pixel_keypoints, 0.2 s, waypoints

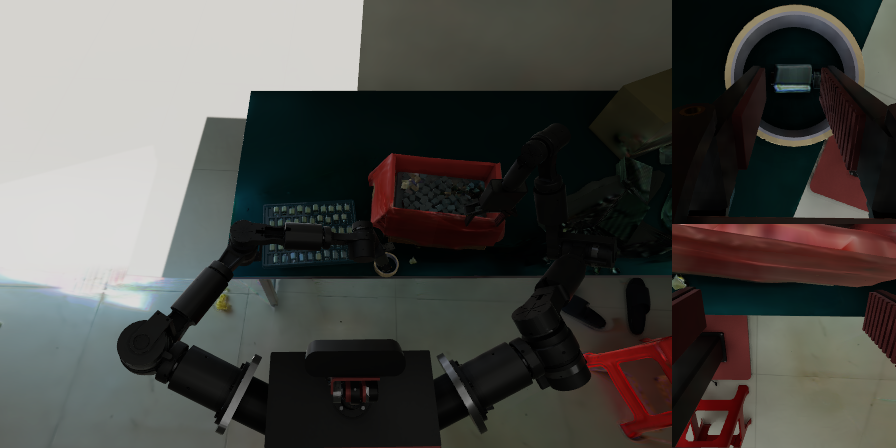R 460 -1 1214, -1 46 89, 100 0 1, 86. L 175 138 1368, 28 36 89, 36 82 -45, 34. Camera 1301, 1 -48 -88

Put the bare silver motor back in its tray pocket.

R658471500 L542542498552564500546549496
